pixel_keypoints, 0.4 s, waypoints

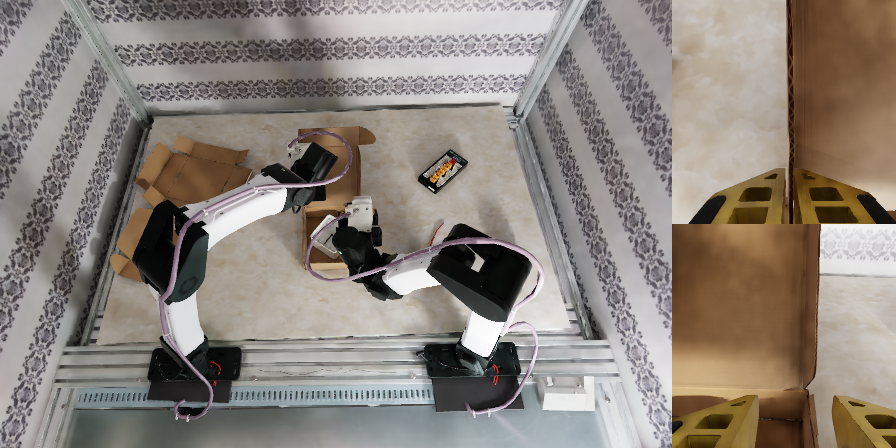R 50 -29 964, -3 -71 71, 100 -6 -3, 35. L -78 -96 984, -5 -18 98, 100 -6 4, 1. Camera 936, -2 -49 -87

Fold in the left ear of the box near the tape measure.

R556512468524472473550464487 L466448500471441500466442500
